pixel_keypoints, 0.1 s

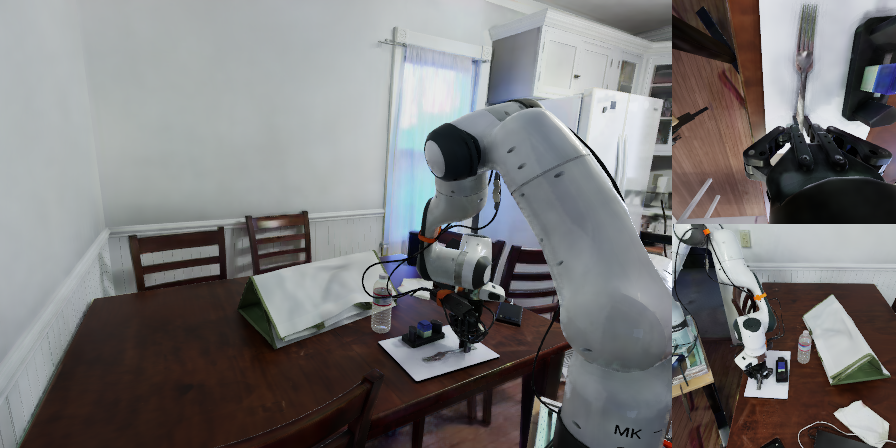R 388 369 1008, -2 98 21, -41 -20 89, 17. Camera 588, 2 -98 -21

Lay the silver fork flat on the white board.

R631628500629685507624680492
